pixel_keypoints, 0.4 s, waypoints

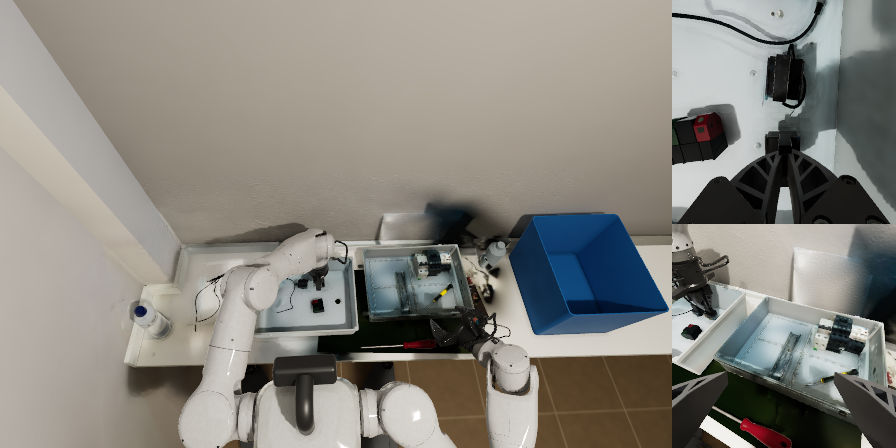R 328 279 1110, -37 -30 88, 90 -36 26, 89. L -62 209 1383, -1 54 84, -5 -84 54, 8. Camera 1341, 1 -54 -84

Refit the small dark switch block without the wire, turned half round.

R637674500595650501623629499 L482563503483581500483588505
